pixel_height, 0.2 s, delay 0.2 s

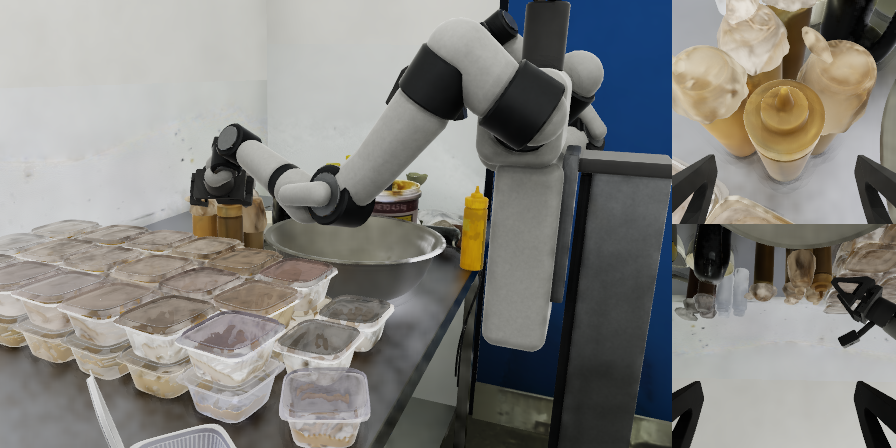R 130 68 1265, -71 62 33, -40 2 -92, 89. L -230 292 1276, -1 62 79, 100 0 1, 80. Camera 486, 0 25 97, 100 -2 0

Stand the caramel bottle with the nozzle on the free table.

L228210169500501500499
